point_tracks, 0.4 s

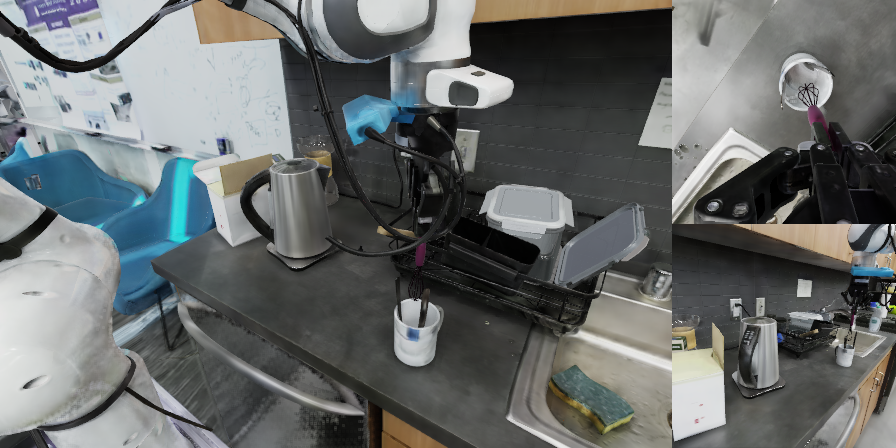R 121 3 500, 6 88 47, -1 -47 88, 9. Camera 500, -6 -88 -47
0: (425.7, 142.9, 0.444)
1: (423.2, 231.2, 0.487)
2: (418.6, 221.6, 0.513)

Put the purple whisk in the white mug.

0: (429.2, 182.9, 0.476)
1: (424.7, 261.2, 0.522)
2: (421.6, 254.0, 0.540)
